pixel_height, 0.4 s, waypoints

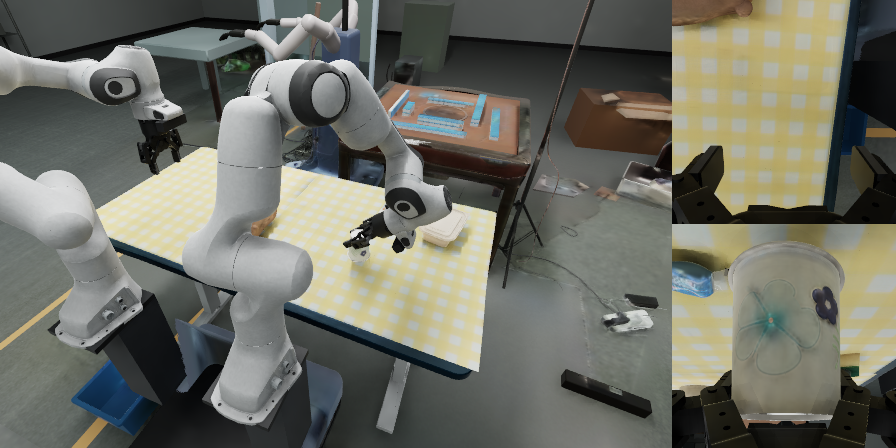R 49 719 845, -72 63 27, -37 -2 -93, 52. L -517 537 970, 1 100 -7, -34 -6 -94, 85. Camera 825, 0 62 79, 100 0 0

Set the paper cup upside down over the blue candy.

R353240103501500498501 L166164292501499500501
